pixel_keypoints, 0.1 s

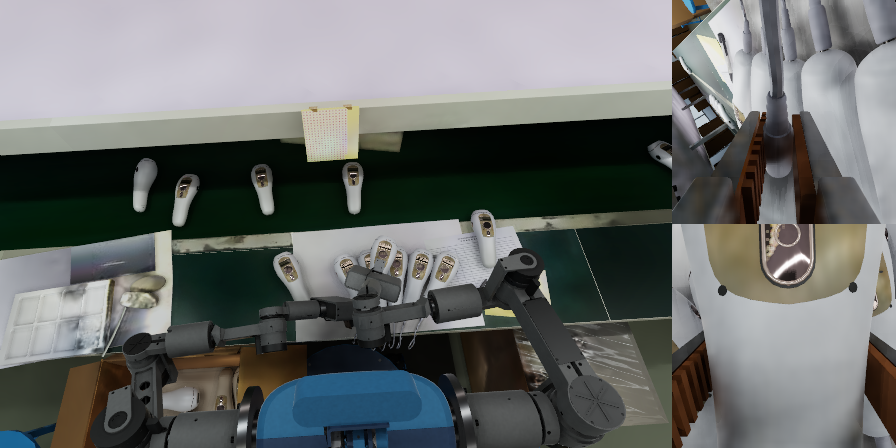R 118 145 1074, 19 -6 98, 94 28 -16, 51. L 91 228 1053, 84 6 53, -54 6 84, 9. Camera 1124, -2 -46 -89

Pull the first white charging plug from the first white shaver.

R537589500536574497546578504 L495629498529625495534626502
